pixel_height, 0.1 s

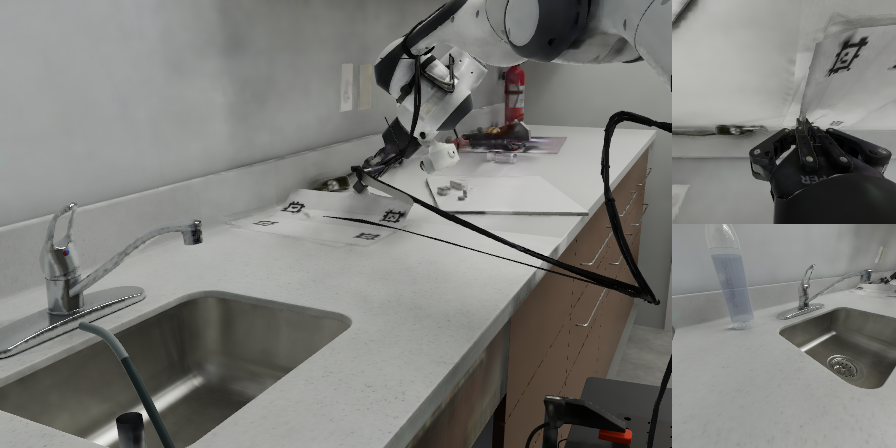R 49 270 1420, -58 75 32, -47 1 -88, 8. Camera 336, 0 24 97, 100 1 0

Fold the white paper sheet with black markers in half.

R353165117502500499492
